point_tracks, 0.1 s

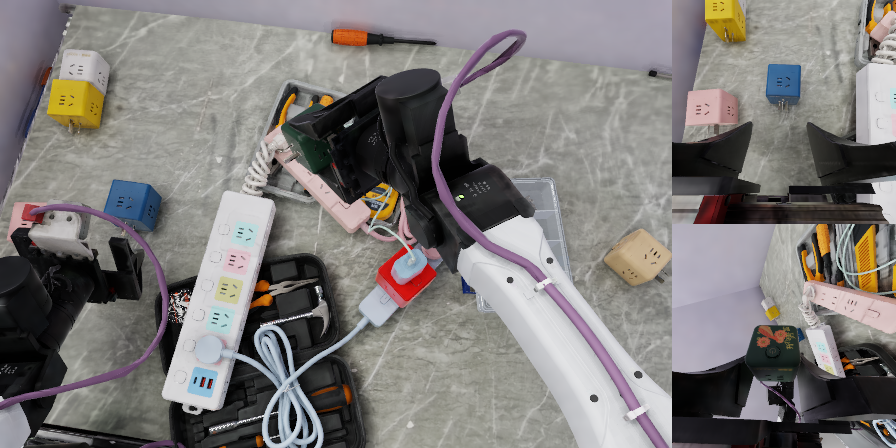R -28 -98 625, -50 -41 76, 34 72 61, 58. L -325 37 741, 8 -66 75, 100 10 -2, 87. Camera 787, 0 -30 -95
0: (367.9, 175.6, 0.533)
1: (300.3, 114.3, 0.601)
2: (324.1, 167.4, 0.649)
10: (67.7, 317.3, 0.651)
11: (144.2, 253.9, 0.740)
12: (69.5, 246.5, 0.742)

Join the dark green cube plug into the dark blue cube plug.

0: (367.8, 175.5, 0.533)
1: (302.5, 119.0, 0.605)
2: (322.1, 162.8, 0.644)
10: (67.7, 310.0, 0.646)
11: (145.0, 242.6, 0.727)
12: (69.1, 234.2, 0.731)
